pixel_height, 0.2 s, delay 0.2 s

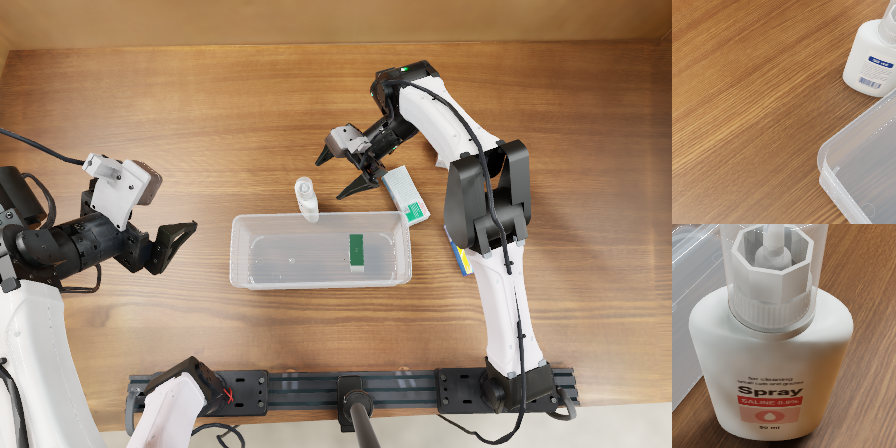R -7 696 313, -77 48 -43, -50 -3 86, 77. L -240 539 191, 45 68 58, 80 -2 -60, 89. Camera 788, 0 95 30, 100 0 0

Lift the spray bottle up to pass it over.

R318194072496498498499 L166211249500500500499
